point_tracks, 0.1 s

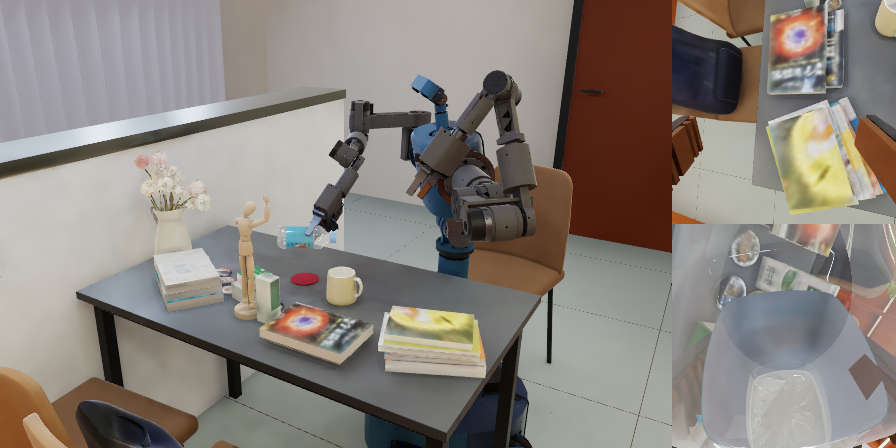R -75 37 1735, -49 76 -42, -4 -50 -86, 54. L 186 -74 1377, -56 79 23, 44 5 90, 68. Camera 815, 0 -94 -34
0: (330.6, 205.7, 1.785)
1: (311.0, 243.1, 1.766)
2: (309.0, 230.7, 1.703)
10: (449.1, 148.5, 1.349)
11: (423.3, 193.5, 1.416)
12: (411.1, 189.7, 1.337)

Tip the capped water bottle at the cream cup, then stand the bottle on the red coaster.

0: (329.4, 208.3, 1.800)
1: (312.6, 243.5, 1.762)
2: (310.1, 237.7, 1.735)
